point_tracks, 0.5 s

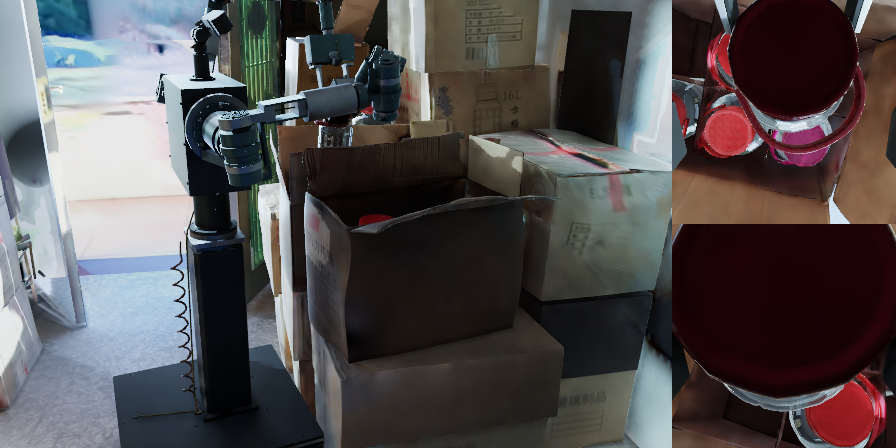R 19 -343 1921, -32 43 85, 90 -15 41, 78. L -6 -441 1954, 11 99 13, -90 15 -40, 79. Camera 1468, 0 -94 -34
0: (355.3, 90.6, 1.819)
1: (328.0, 115.2, 1.901)
2: (355.9, 112.9, 1.941)
10: (329.9, 46.7, 1.939)
11: (319.7, 86.3, 1.934)
12: (348.0, 84.4, 1.974)

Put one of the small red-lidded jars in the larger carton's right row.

0: (353.2, 83.9, 1.826)
1: (330.7, 112.8, 1.905)
2: (353.0, 110.9, 1.937)
10: (327.6, 61.5, 1.955)
11: (317.1, 100.6, 1.949)
12: (345.3, 98.8, 1.991)
